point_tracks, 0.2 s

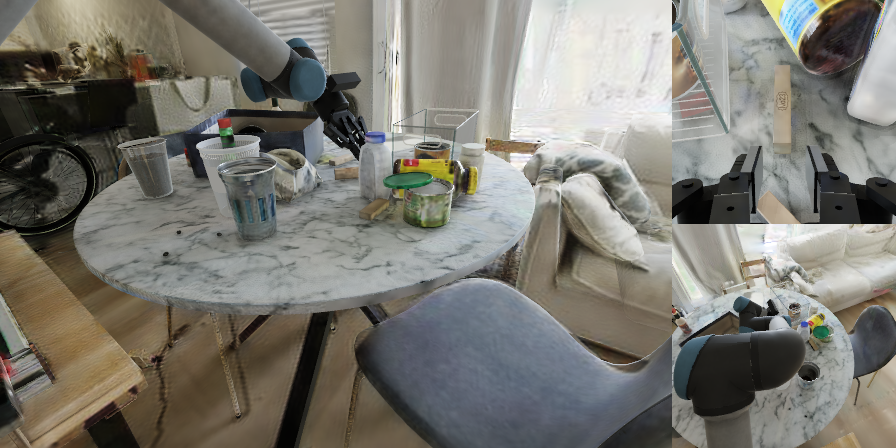R 61 -173 773, 56 83 -5, -63 38 -68, 26. Camera 273, -5 -89 -46
0: (333.6, 109.5, 0.779)
1: (367.4, 148.5, 0.789)
2: (356.2, 153.0, 0.758)

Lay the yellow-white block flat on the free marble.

0: (343.9, 122.9, 0.777)
1: (377.7, 161.8, 0.787)
2: (366.8, 167.0, 0.755)
